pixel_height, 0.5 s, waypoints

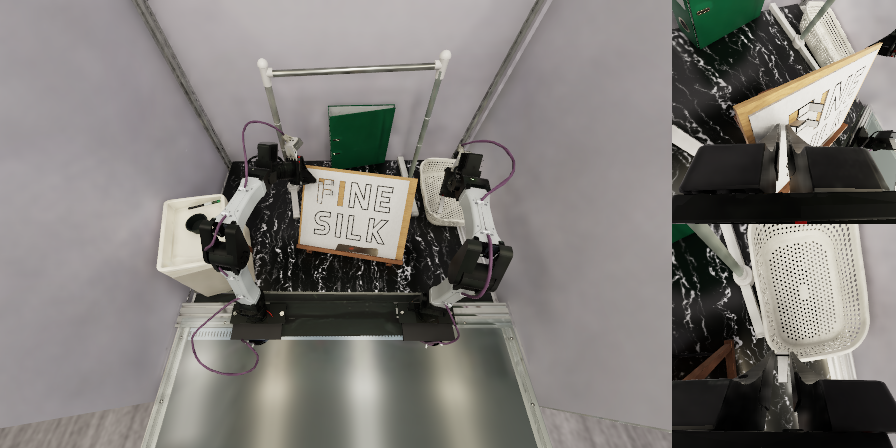R 401 743 578, 16 71 68, 97 0 -23, 16. L -105 705 619, 77 43 48, 64 -48 -60, 4. Camera 959, -2 86 51, 100 2 0

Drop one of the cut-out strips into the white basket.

R454186153498511501498 L311179251500497503501
